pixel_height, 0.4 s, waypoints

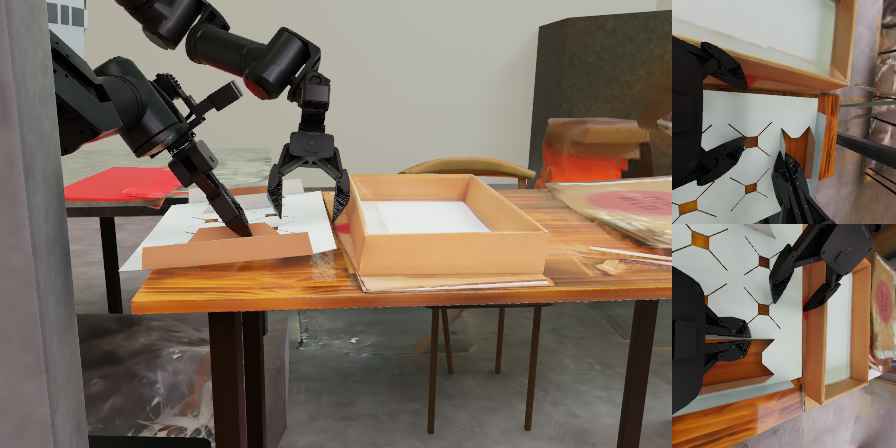R -146 264 977, 56 83 4, 8 -1 -100, 2. L -52 270 1062, -4 86 -51, -99 -8 -6, 87. Camera 292, 0 25 97, 100 0 0

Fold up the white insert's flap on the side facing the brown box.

R246232028500500500498 L299226016500500500501
